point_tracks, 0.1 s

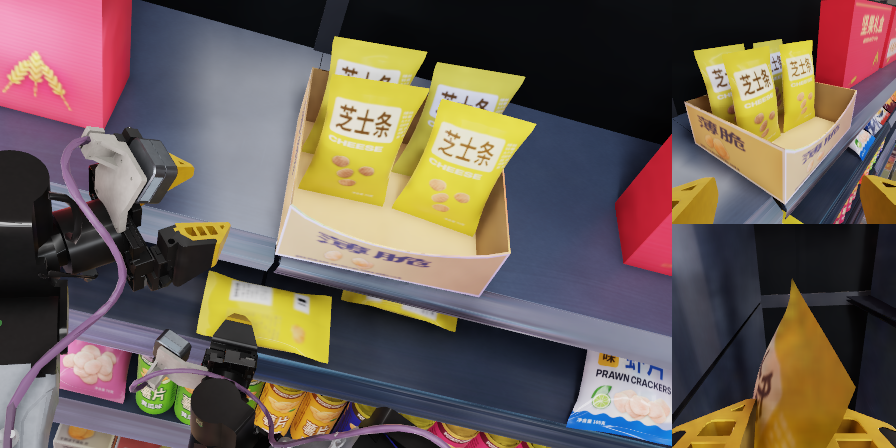R -138 141 1036, 7 -74 67, 28 -63 -72, 22. L -127 -21 710, 82 -29 49, 53 73 -44, 68. Camera 984, 24 -60 -76
0: (220.1, 406.0, 0.956)
1: (232.2, 334.9, 1.051)
2: (237.6, 318.7, 1.021)
10: (73.1, 240.2, 0.651)
11: (221.6, 235.8, 0.691)
12: (179.5, 168.3, 0.729)

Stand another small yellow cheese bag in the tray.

0: (239.8, 424.8, 0.898)
1: (239.7, 351.2, 0.996)
2: (248.3, 334.2, 0.972)
10: (73.1, 240.0, 0.651)
11: (221.8, 236.1, 0.691)
12: (179.3, 167.9, 0.730)
